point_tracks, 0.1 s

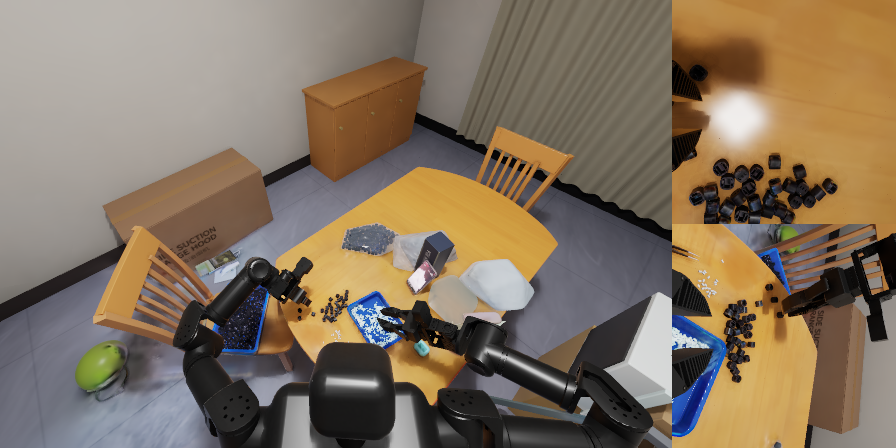R 161 322 965, -75 -2 66, 52 -64 57, 26. L -125 312 1130, 26 49 83, 79 39 -48, 23. Camera 1109, -1 -67 -75
0: (415.0, 326.0, 0.886)
1: (379.7, 322.4, 0.952)
2: (385.3, 311.4, 0.978)
10: (293.8, 292.4, 1.030)
11: (309.1, 303.7, 1.119)
12: (301.3, 298.1, 1.140)

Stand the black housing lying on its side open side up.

0: (415.0, 326.0, 0.886)
1: (379.7, 322.5, 0.952)
2: (385.3, 311.4, 0.979)
10: (299.7, 291.5, 1.029)
11: (311.3, 305.7, 1.116)
12: (302.5, 301.1, 1.132)
